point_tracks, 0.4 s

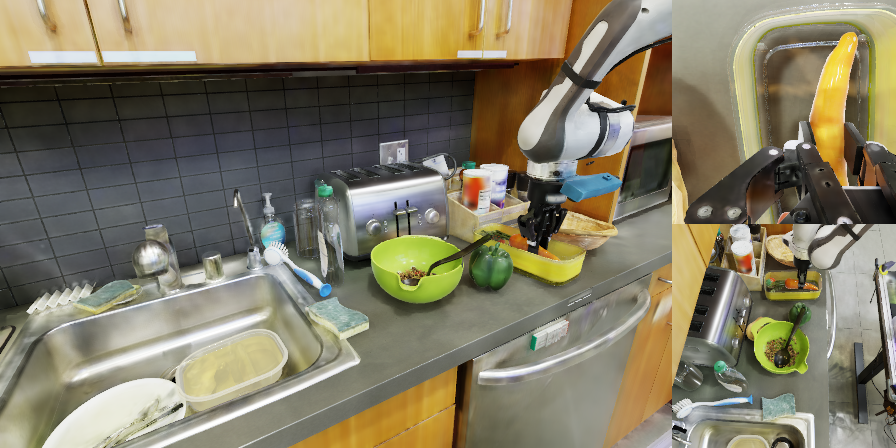R 461 56 787, 5 94 35, -90 19 -39, 26. Camera 403, -6 -94 -34
0: (546.0, 198.1, 0.745)
1: (544.2, 246.2, 0.796)
2: (530.6, 250.7, 0.778)

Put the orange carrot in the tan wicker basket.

0: (555.1, 162.6, 0.714)
1: (549.8, 216.3, 0.758)
2: (543.8, 218.1, 0.751)
